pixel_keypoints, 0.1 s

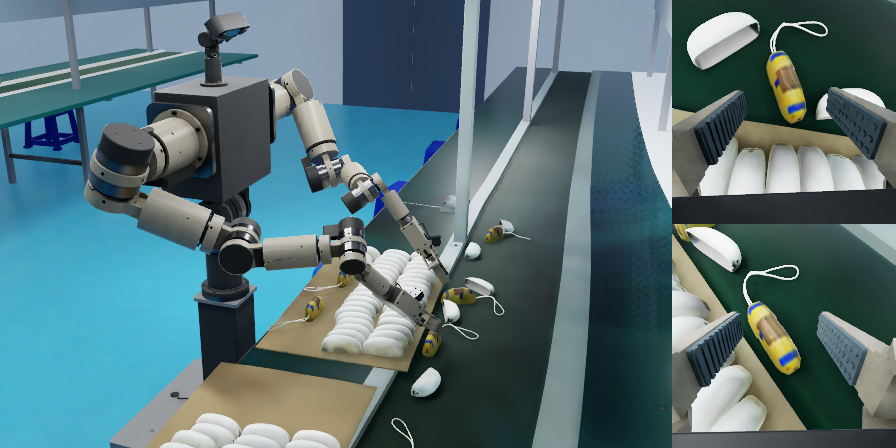R 224 242 1728, 61 51 61, 58 23 -78, 61. L 294 145 1982, 57 82 8, -11 18 -98, 65. Camera 861, 0 -94 -34

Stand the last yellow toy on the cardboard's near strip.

R568622501582647503608665500 L586531501612592499611579503
